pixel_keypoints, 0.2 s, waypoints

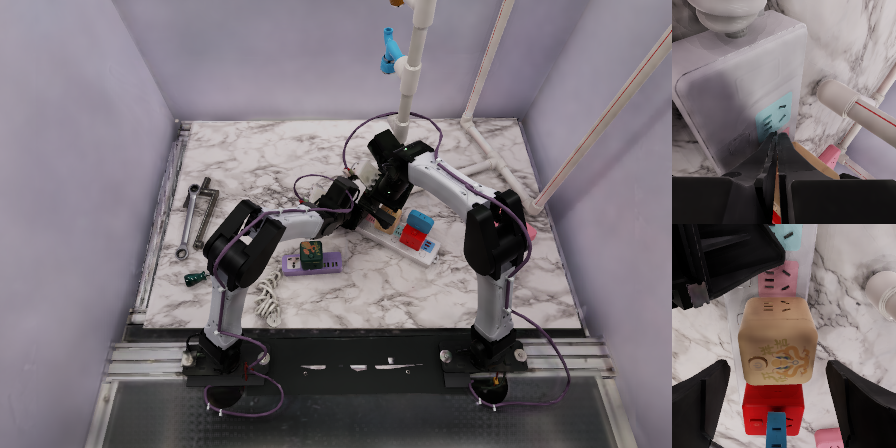R 142 -33 1017, -20 37 91, 48 -77 42, 78. L 74 -32 1080, 35 -17 92, 35 -89 -30, 0. Camera 968, 0 -49 -87

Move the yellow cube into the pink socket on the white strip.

R570461523544511519561467521 L509503510522491513520501511
